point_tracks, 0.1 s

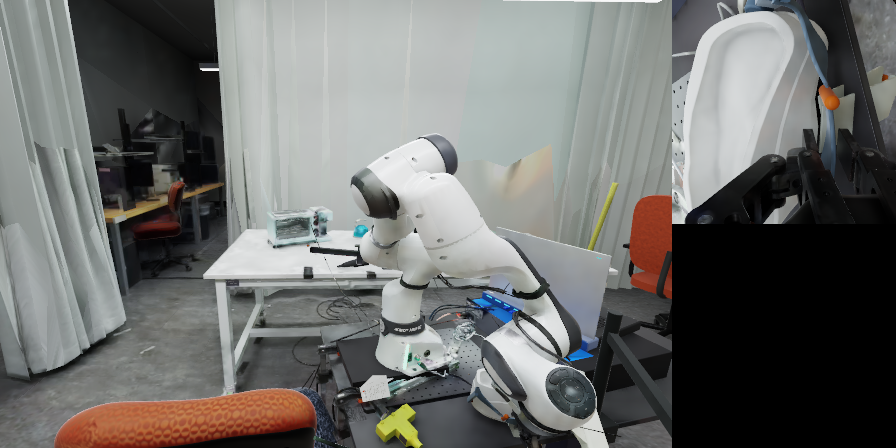R 425 460 760, 20 60 78, -9 80 -59, 22. Camera 665, 0 -97 -22
0: (531.7, 413.2, 0.667)
1: (515.8, 410.4, 0.772)
2: (520.2, 431.2, 0.748)

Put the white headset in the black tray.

0: (531.6, 412.8, 0.667)
1: (515.9, 410.8, 0.772)
2: (519.9, 430.1, 0.749)
